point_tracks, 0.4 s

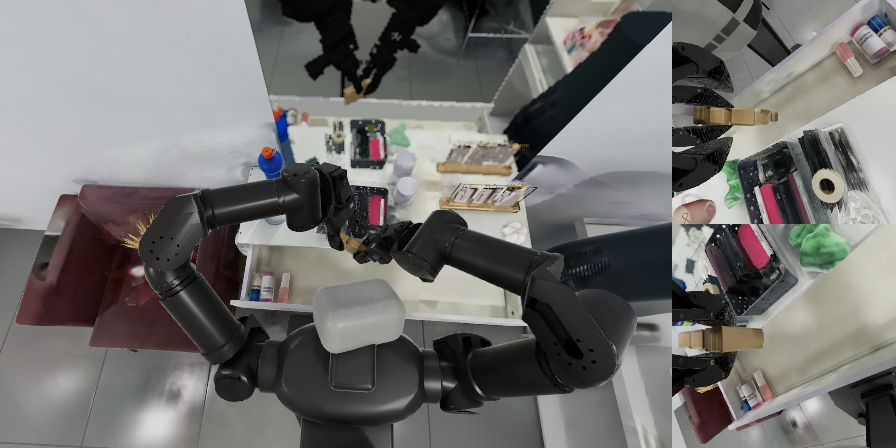R 68 80 899, -40 18 90, -56 73 -40, 25. L 36 46 877, 22 60 77, 56 -73 41, 58. Camera 1018, 0 -36 -93
0: (381.0, 246.4, 0.792)
1: (363.1, 245.2, 0.908)
2: (355.1, 257.0, 0.890)
10: (339.7, 214.0, 0.784)
11: (355.6, 230.0, 0.893)
12: (340.9, 250.4, 0.861)

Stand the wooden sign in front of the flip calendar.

0: (381.0, 246.3, 0.791)
1: (360.9, 248.4, 0.903)
2: (357.4, 253.6, 0.895)
10: (337.2, 206.5, 0.763)
11: (357.3, 219.3, 0.878)
12: (335.8, 249.1, 0.833)
